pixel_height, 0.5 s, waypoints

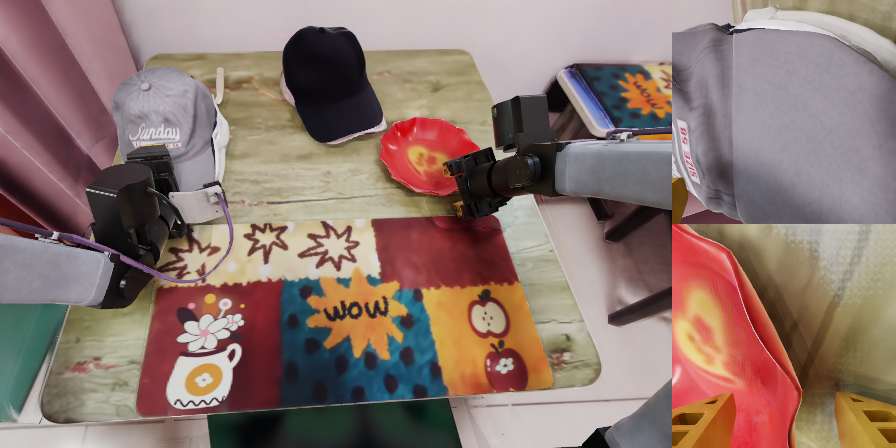R 230 526 399, -20 85 49, 33 53 -78, 47. L -267 494 380, -13 41 90, 5 91 -40, 93. Camera 556, 2 85 52, 100 -2 0

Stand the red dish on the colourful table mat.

R455188031500500500495 L161178081538498505496
